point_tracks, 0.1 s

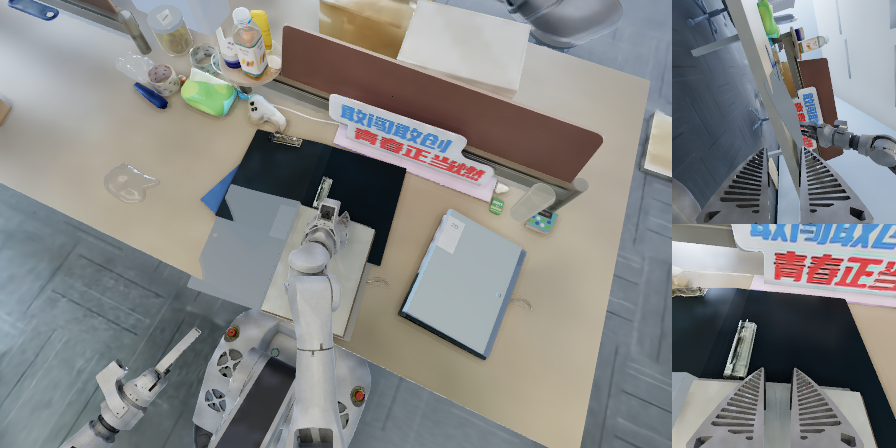R 3 -27 992, 19 -36 91, 96 25 -10, 34. L -357 278 904, 63 -70 34, 26 -23 -94, 43. Base. Camera 949, 0 -36 -93
0: (328.1, 230.5, 0.882)
1: (327.6, 211.6, 0.994)
2: (346.6, 216.5, 0.989)
10: (154.4, 375.4, 0.863)
11: (191.5, 335.9, 0.874)
12: (194.4, 334.4, 0.933)
base: (0.000, 0.000, 0.000)

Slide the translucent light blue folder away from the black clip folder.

0: (323.6, 238.6, 0.874)
1: (323.8, 218.2, 0.986)
2: (343.2, 223.6, 0.981)
10: (154.5, 375.4, 0.863)
11: (191.5, 335.9, 0.874)
12: (194.4, 334.4, 0.934)
